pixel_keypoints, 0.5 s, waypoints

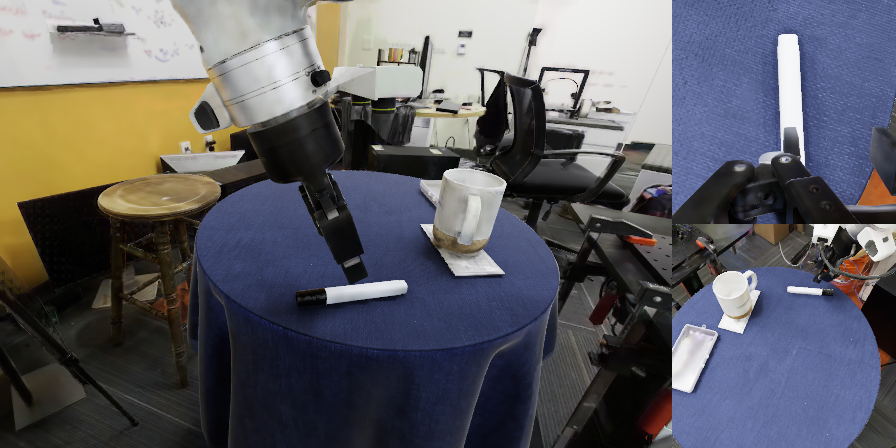R 14 38 361, 35 81 47, 22 42 -88, 46. Camera 269, 5 -89 -45

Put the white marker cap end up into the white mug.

R456446568493552559506598585
